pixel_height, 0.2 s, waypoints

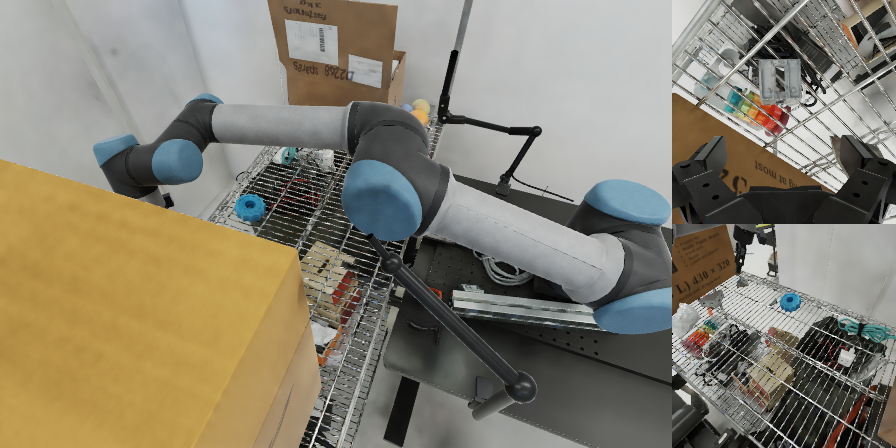R -354 682 436, 19 91 -37, 90 -1 44, 85. Camera 770, -1 77 64, 100 1 0

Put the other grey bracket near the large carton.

R176272096500500501501
